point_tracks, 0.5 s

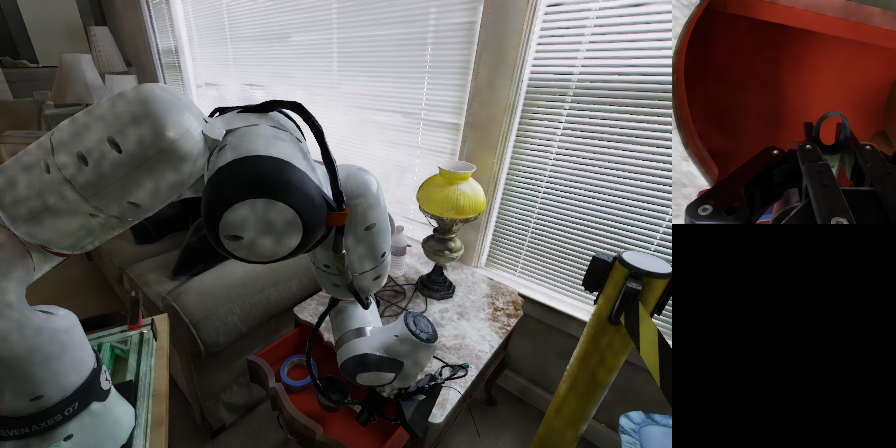R 67 451 771, -24 79 56, -57 36 -74, 21. Camera 728, 0 -89 -45
0: (380.8, 390.1, 0.703)
1: (369.1, 409.3, 0.786)
2: (360.2, 423.0, 0.756)

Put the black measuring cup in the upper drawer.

0: (383.7, 402.6, 0.724)
1: (371.0, 423.7, 0.799)
2: (366.8, 430.5, 0.784)
